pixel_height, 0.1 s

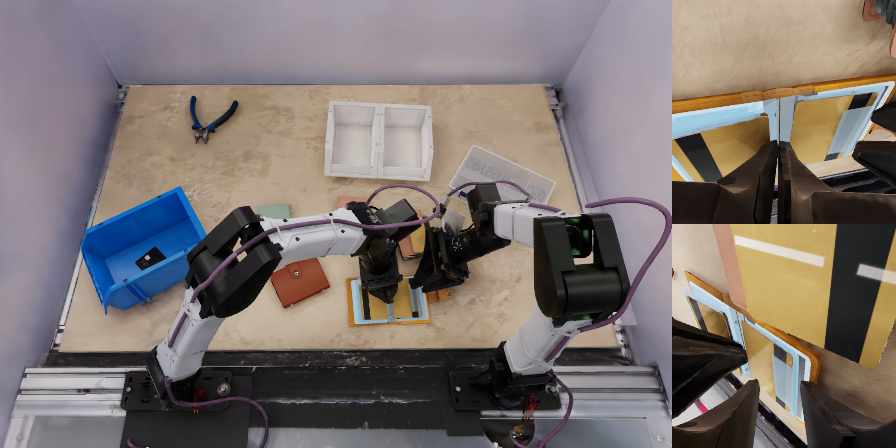R 176 934 371, -69 72 -5, 72 69 2, 30. L 107 943 347, 26 97 -1, 96 -26 7, 0. Camera 959, 0 88 48, 100 0 0

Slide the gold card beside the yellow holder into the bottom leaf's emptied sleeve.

R421283025500500500501 L391292026504502480500
